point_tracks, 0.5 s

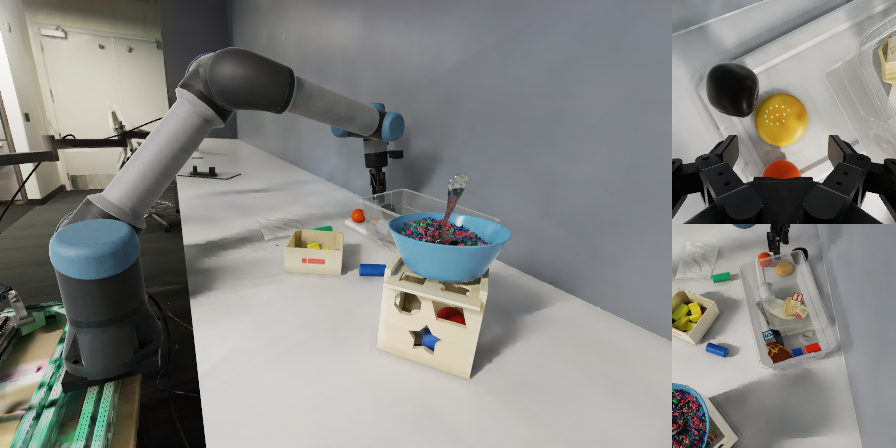R 142 -82 1097, 9 97 24, 8 24 -97, 80. Camera 355, 5 -95 -32
0: (376.3, 163.2, 1.067)
1: (375.4, 197.2, 1.145)
2: (381.6, 202.0, 1.048)

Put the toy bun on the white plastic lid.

0: (382.8, 123.5, 1.025)
1: (378.5, 160.8, 1.107)
2: (385.2, 164.1, 1.012)
